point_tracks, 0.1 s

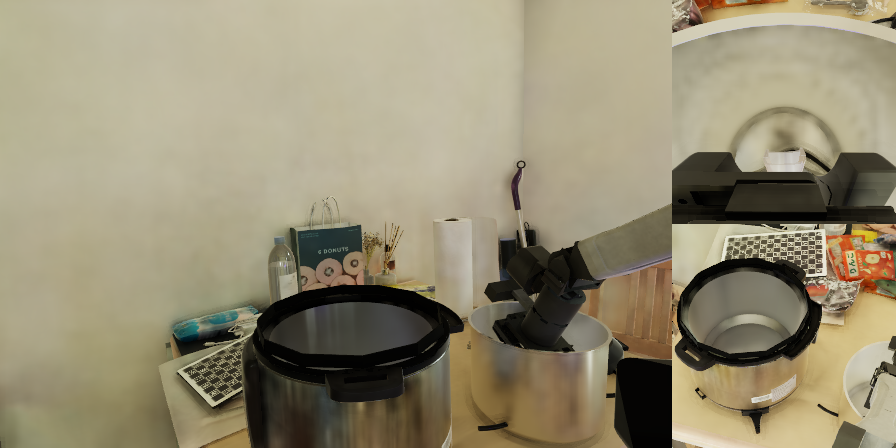R 349 284 651, -10 81 58, 96 -9 28, 45. Camera 434, -6 -99 -13
0: (565.7, 343.1, 0.581)
1: (519.3, 389.3, 0.642)
2: (548.9, 381.5, 0.660)

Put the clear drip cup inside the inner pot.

0: (565.6, 343.2, 0.581)
1: (528.7, 386.8, 0.648)
2: (539.8, 383.9, 0.655)
